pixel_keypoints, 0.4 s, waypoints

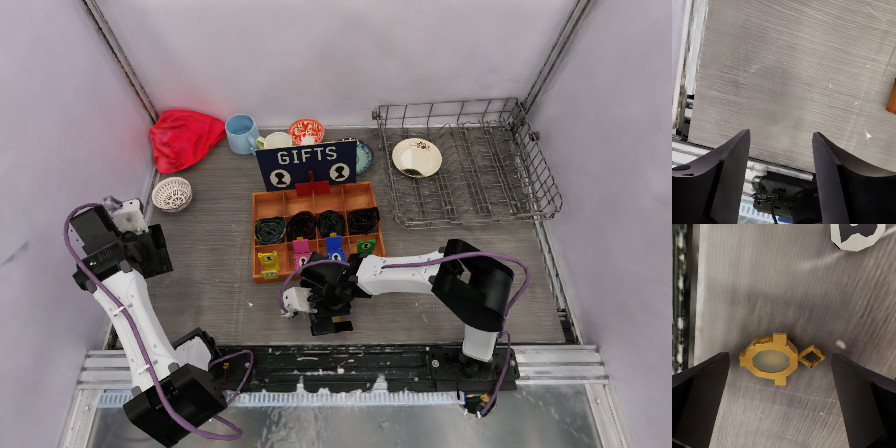R -14 221 975, -36 55 75, -26 -84 48, 82. L -398 89 859, -15 -7 99, 96 -25 13, 48. Camera 978, -2 -50 -87

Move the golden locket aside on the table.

R513603505500660506489607502 L301577500338554500304567500
